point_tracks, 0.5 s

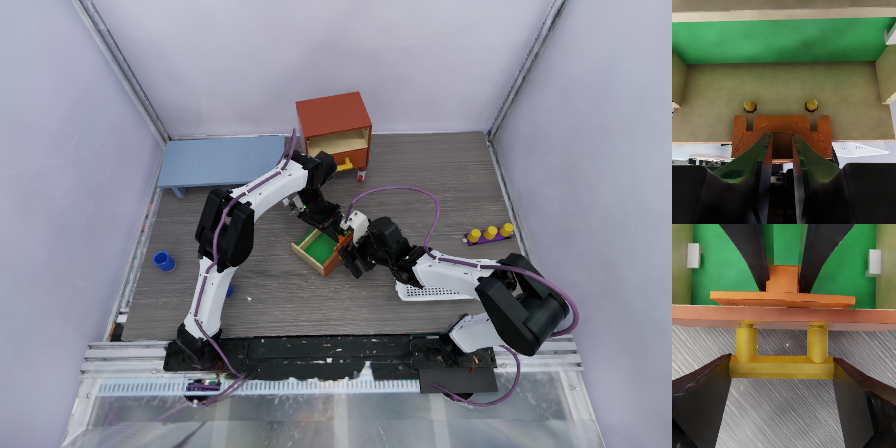R 49 81 963, -60 -11 79, 63 -68 38, 68. L 3 35 962, 30 68 67, 66 -66 37, 16. Camera 929, -1 -51 -86
0: (385.1, 262.4, 0.868)
1: (344.0, 265.2, 0.947)
2: (363.7, 242.4, 0.980)
10: (322.8, 205.4, 0.882)
11: (341.3, 232.3, 0.969)
12: (332.8, 241.1, 0.956)

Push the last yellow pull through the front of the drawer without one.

0: (384.4, 261.8, 0.868)
1: (347.8, 258.5, 0.954)
2: (358.3, 246.6, 0.971)
10: (323.2, 210.5, 0.899)
11: (339.5, 238.8, 0.983)
12: (334.8, 243.6, 0.975)
